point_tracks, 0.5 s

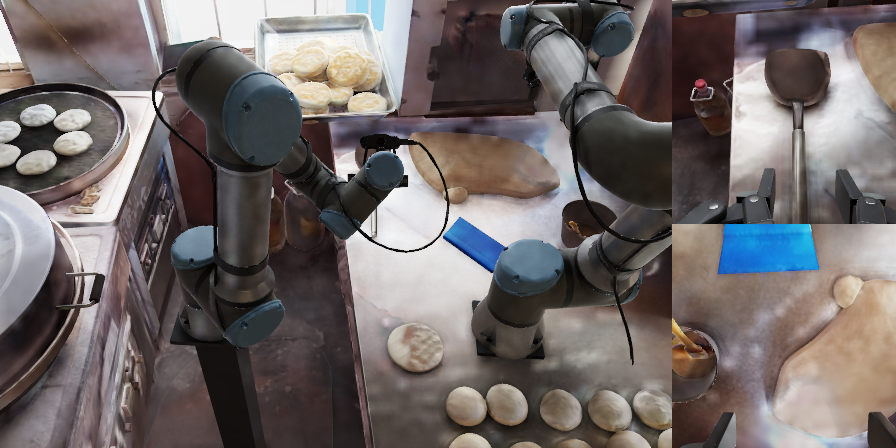R 469 -254 1371, -4 67 74, -64 -59 49, 86. L 97 -100 1484, 2 -1 100, 100 3 -2, 45. Camera 1102, 0 -70 -71
0: (563.8, 63.2, 1.282)
1: (566.6, 121.7, 1.345)
2: (528.1, 98.1, 1.397)
10: (378.5, 179.2, 1.364)
11: (389.5, 182.9, 1.483)
12: (362.7, 182.1, 1.485)

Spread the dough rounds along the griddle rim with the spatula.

0: (563.9, 63.3, 1.282)
1: (566.7, 121.8, 1.345)
2: (528.1, 98.1, 1.397)
10: (376.9, 175.8, 1.439)
11: (386.6, 179.5, 1.558)
12: (363.2, 178.9, 1.560)
